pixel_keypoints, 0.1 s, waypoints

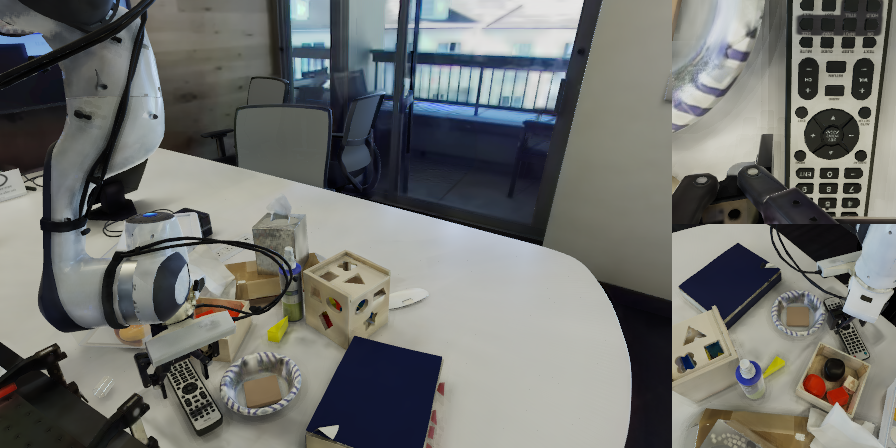R -281 299 795, 1 91 42, -80 26 -54, 74. Camera 642, -1 -90 -44

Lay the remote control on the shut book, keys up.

R343668512364736494343750532
